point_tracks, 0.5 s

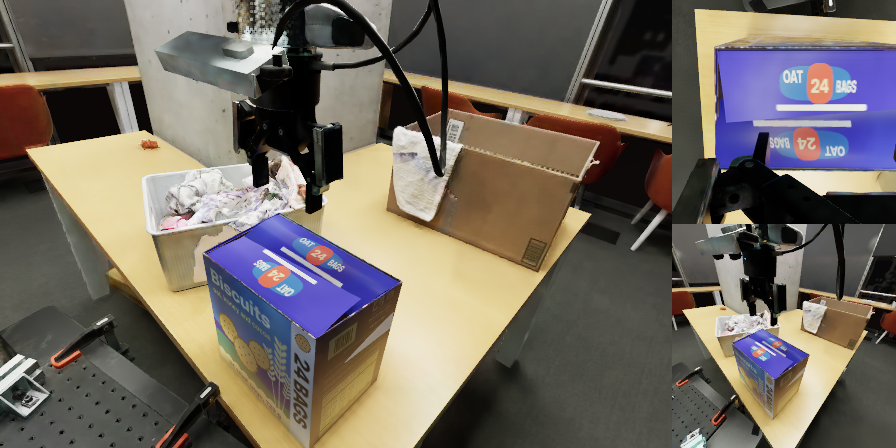R -62 -31 436, -6 85 52, -75 -38 53, 88. Camera 549, 6 -85 -52
0: (284.3, 97.0, 0.374)
1: (317.7, 214.9, 0.407)
2: (257.4, 184.4, 0.465)

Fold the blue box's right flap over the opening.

0: (280.5, 95.8, 0.372)
1: (314.5, 214.1, 0.406)
2: (254.4, 183.9, 0.464)
